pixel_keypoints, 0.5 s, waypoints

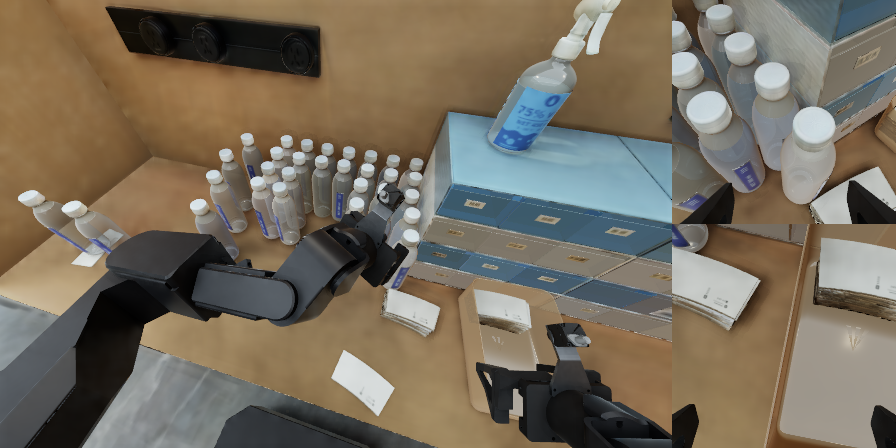R 276 230 369, -1 6 100, 100 3 1, 94. L 89 29 421, 60 -11 79, 68 58 -44, 61. Base. Camera 571, 3 -62 -78

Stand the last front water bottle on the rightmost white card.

R760814500637718500713721500 L527544500582546496543502502 B500500500
